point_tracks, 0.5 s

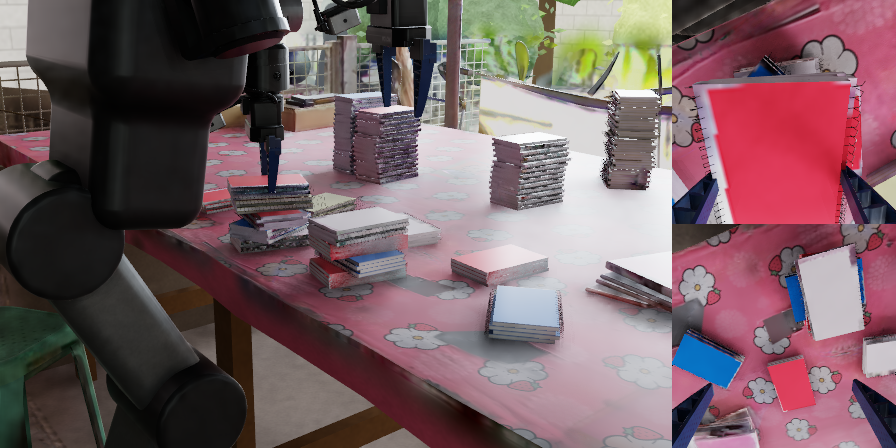R 92 -167 1062, 4 96 29, -32 -27 91, 101. L -114 -73 1318, -1 96 28, -21 -27 94, 80. Camera 411, 0 -96 -28
0: (401.7, 11.5, 1.027)
1: (421.6, 108.0, 1.007)
2: (386.0, 97.1, 1.117)
10: (267.3, 110.3, 1.284)
11: (265.0, 174.8, 1.365)
12: (272.7, 187.8, 1.271)

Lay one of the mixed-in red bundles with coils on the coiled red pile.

0: (401.7, 11.4, 1.027)
1: (421.5, 108.0, 1.007)
2: (386.1, 97.1, 1.117)
10: (267.1, 85.9, 1.273)
11: (265.6, 153.3, 1.345)
12: (271.8, 162.7, 1.268)
